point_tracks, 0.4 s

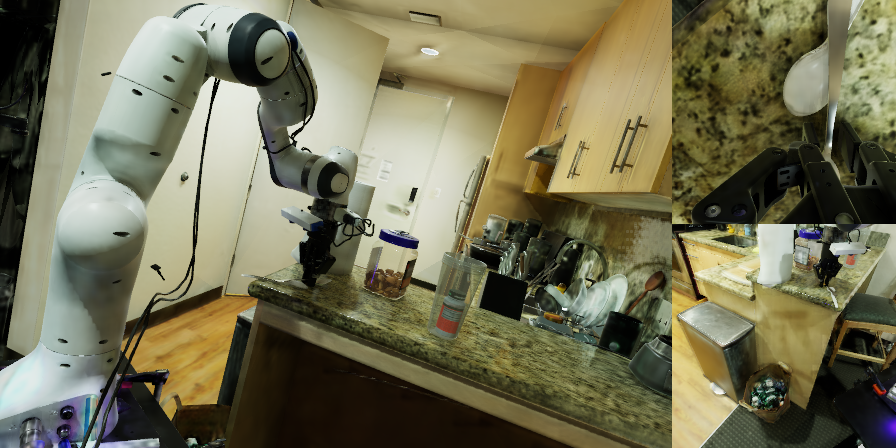R -71 146 1133, -26 95 15, -58 -28 76, 23. Camera 341, 26 -95 -15
0: (320.5, 236.3, 1.114)
1: (313.3, 283.2, 1.116)
2: (304.4, 276.9, 1.149)

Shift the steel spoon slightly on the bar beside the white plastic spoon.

0: (320.6, 236.2, 1.114)
1: (311.1, 281.4, 1.125)
2: (307.0, 278.4, 1.140)
